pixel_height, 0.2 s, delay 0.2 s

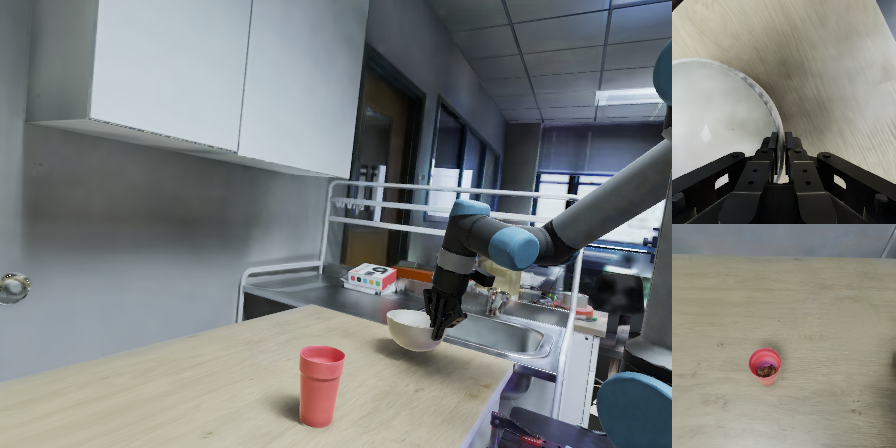R 255 259 868, -9 98 19, 41 21 -89, 6. Camera 347, 0 5 100, 99 -10 0

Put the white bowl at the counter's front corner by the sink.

R471342071500536500494
